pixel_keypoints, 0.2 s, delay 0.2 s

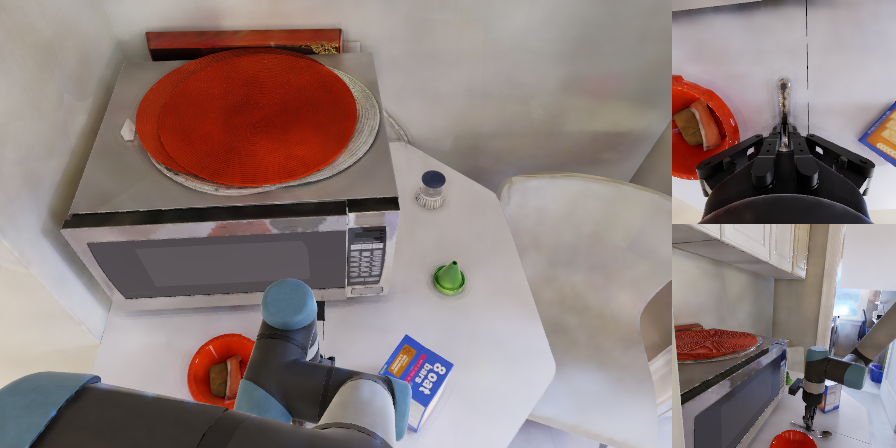R -64 287 899, 1 62 79, 100 1 -2, 9. Camera 912, -1 -62 -78

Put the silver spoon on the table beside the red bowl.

R462693505461732505471732505
